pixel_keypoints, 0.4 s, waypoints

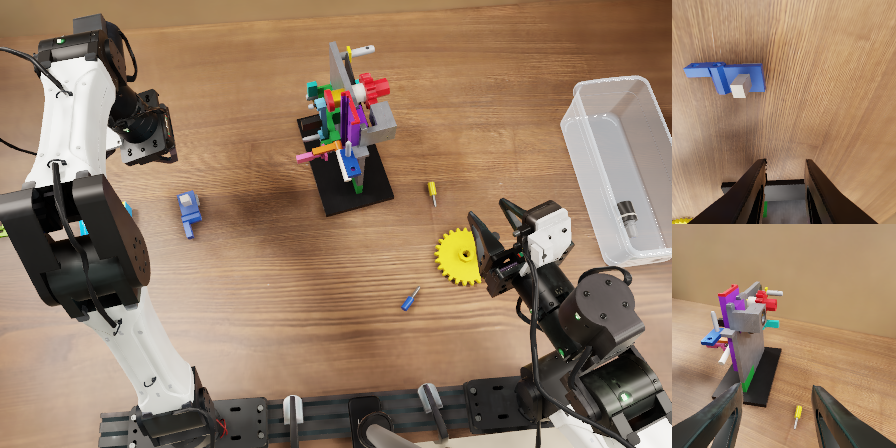R 196 -12 704, -42 -78 46, 90 -40 16, 43. L -260 -114 863, 19 29 94, -25 -91 33, 24. Camera 891, -1 -37 -93

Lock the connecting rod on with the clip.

R709604500631501500676470501 L263366525281405520282446517
